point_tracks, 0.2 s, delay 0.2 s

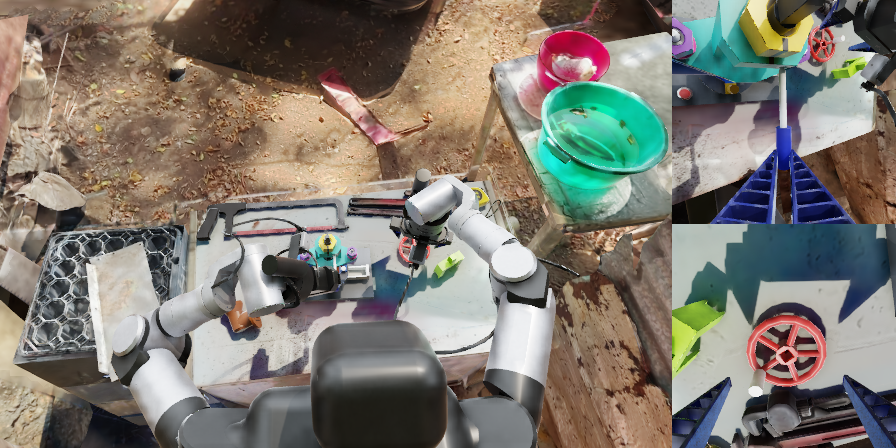R 231 50 1237, 2 44 90, -95 -26 15, 103. L -5 143 1014, 48 12 87, 86 -26 -44, 13. Camera 1204, -2 -44 -90
0: (424.1, 222.9, 1.129)
1: (438.6, 247.4, 1.228)
2: (396.2, 235.8, 1.246)
10: (306.4, 285.3, 0.910)
11: (340.1, 283.8, 1.007)
12: (327.9, 286.6, 1.021)

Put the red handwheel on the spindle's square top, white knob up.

0: (424.2, 222.9, 1.129)
1: (438.7, 247.4, 1.228)
2: (396.2, 235.7, 1.246)
10: (306.6, 280.3, 0.914)
11: (338.0, 279.8, 1.014)
12: (330.7, 281.5, 1.023)
